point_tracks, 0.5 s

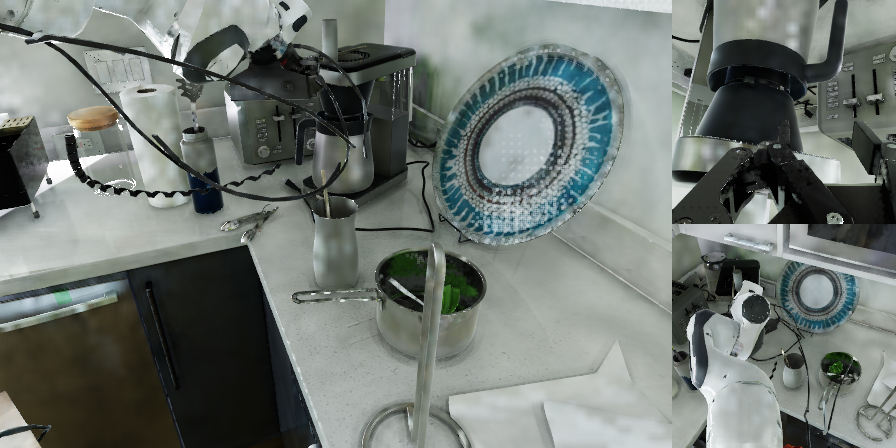R -79 -282 928, 24 17 96, -97 -4 25, 50. Camera 545, -2 -85 -52
0: (276.7, 56.8, 0.813)
1: (313.9, 86.6, 0.919)
2: (281.9, 87.7, 0.937)

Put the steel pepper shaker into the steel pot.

0: (262.6, 15.1, 0.741)
1: (318.3, 37.8, 0.832)
2: (281.3, 37.2, 0.866)
